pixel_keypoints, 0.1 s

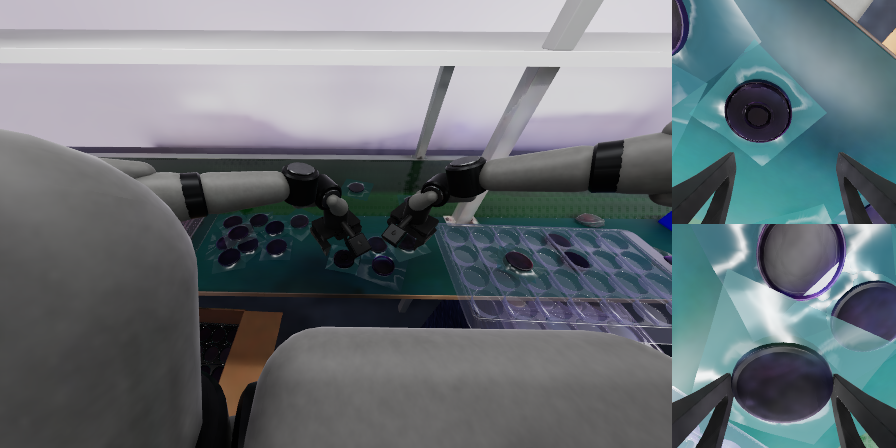R 194 45 597, -1 70 71, -70 -51 50, 62. L 0 59 572, 0 71 70, -84 38 -38, 65. Base. Camera 527, 0 -70 -71

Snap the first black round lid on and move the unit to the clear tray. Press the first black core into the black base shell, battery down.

R570481489571540495549518485 L479479482468544475496519492 B500500499
